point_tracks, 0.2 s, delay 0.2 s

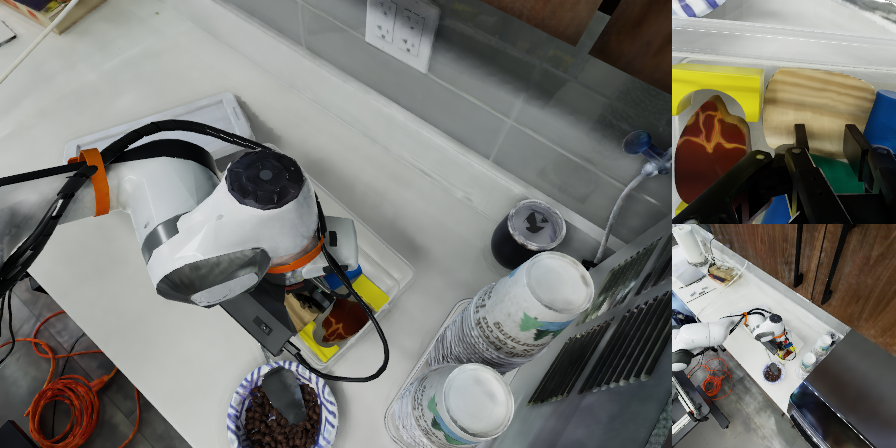R -60 112 710, 1 45 89, -76 -58 30, 32. Camera 707, 0 -46 -89
0: (290.6, 266.9, 0.603)
1: (310.2, 305.0, 0.702)
2: (286.4, 284.4, 0.717)

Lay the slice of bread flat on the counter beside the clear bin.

0: (278.5, 260.4, 0.610)
1: (299.1, 299.3, 0.710)
2: (275.3, 279.2, 0.725)
